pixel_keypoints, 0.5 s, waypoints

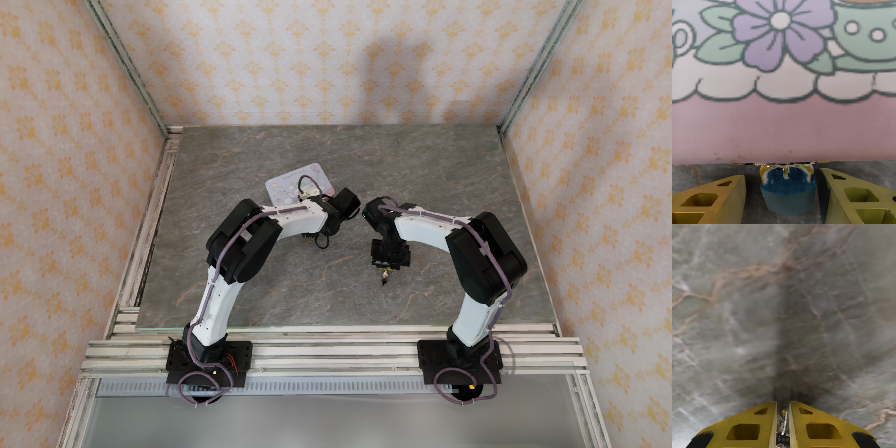R 141 117 1026, 0 52 86, 99 12 -7, 4. L -71 -6 1090, -29 -4 96, 91 -33 26, 37. Camera 963, 1 -49 -87

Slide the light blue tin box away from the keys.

R554529499545557500551558501 L486496488486493489471501493
